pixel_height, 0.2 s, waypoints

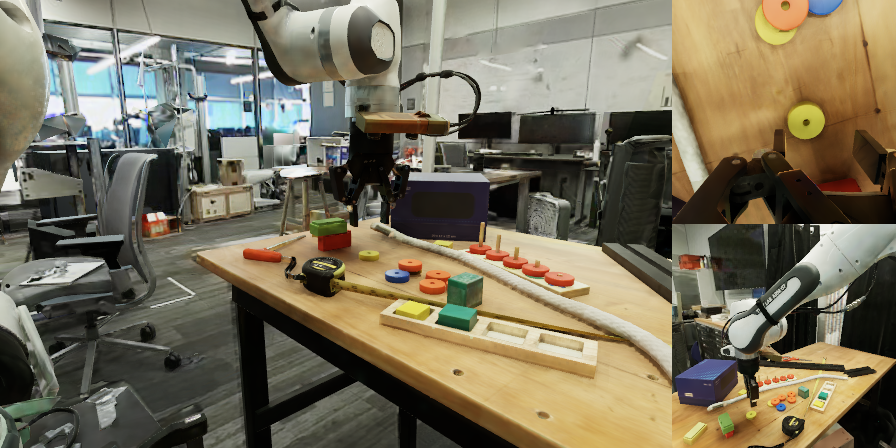R 56 149 712, 0 100 -1, -93 -1 -36, 51. Camera 220, 0 21 98, 100 1 0

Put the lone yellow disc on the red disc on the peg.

R370221068502500499499
